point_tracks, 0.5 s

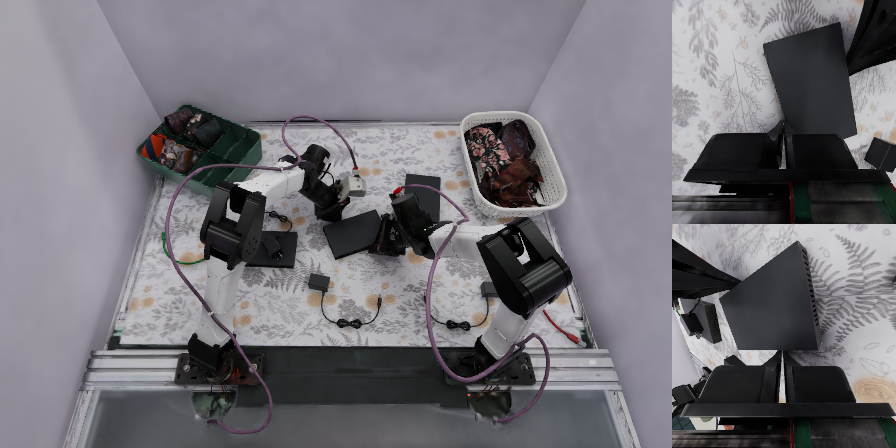R 98 64 1052, -48 2 88, 86 21 47, 0. L 8 -12 1098, 66 43 62, 6 79 -61, 0. Camera 950, -2 -52 -85
0: (401.3, 250.0, 0.947)
1: (369.9, 247.5, 1.047)
2: (376.0, 248.9, 1.057)
10: (308.7, 199.1, 1.024)
11: (339.2, 222.4, 1.092)
12: (338.8, 216.7, 1.104)

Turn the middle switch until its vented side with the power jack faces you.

0: (405.8, 233.6, 0.967)
1: (375.4, 234.5, 1.069)
2: (381.5, 236.0, 1.078)
10: (298.9, 213.4, 1.002)
11: (330.7, 236.0, 1.070)
12: (330.3, 230.1, 1.082)
